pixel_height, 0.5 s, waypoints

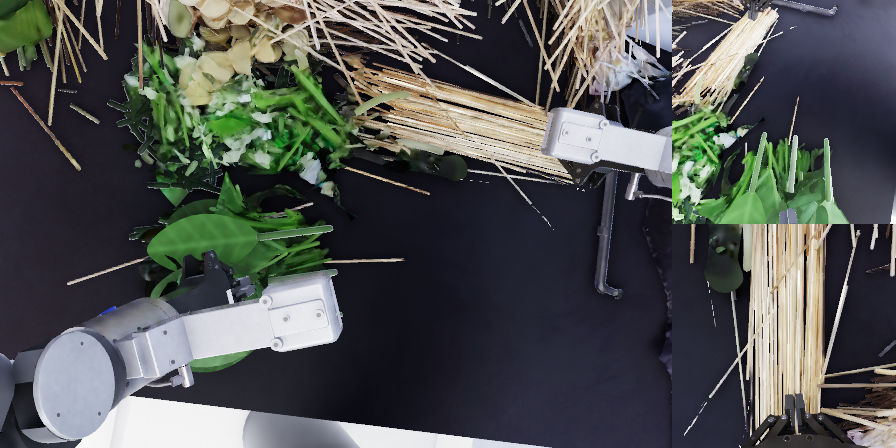R 437 692 85, -21 96 21, 19 -17 97, 1. L 75 638 -68, 55 82 15, 25 0 -97, 0. Camera 715, 25 97 -1, 97 -25 0

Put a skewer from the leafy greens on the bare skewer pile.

R556138023500500500511 L243286077500500500500
